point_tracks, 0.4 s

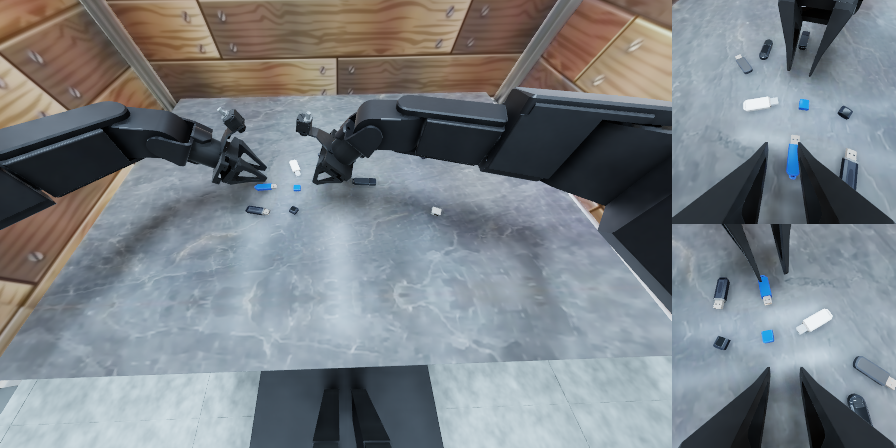R -42 -118 452, -61 32 73, 15 -85 50, 34. L -178 -123 447, 72 20 66, 20 85 -48, 33. Base. Camera 367, -1 -49 -87
0: (352.0, 143.7, 0.365)
1: (316.4, 183.4, 0.439)
2: (320.8, 167.3, 0.465)
10: (200.8, 148.6, 0.367)
11: (261.4, 180.4, 0.434)
12: (261.2, 164.4, 0.459)
base: (0.000, 0.000, 0.000)

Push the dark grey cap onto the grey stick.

0: (363.0, 139.7, 0.361)
1: (329.0, 181.4, 0.444)
2: (336.3, 164.1, 0.473)
10: (209.7, 144.3, 0.368)
11: (269.9, 174.4, 0.439)
12: (266.6, 157.6, 0.465)
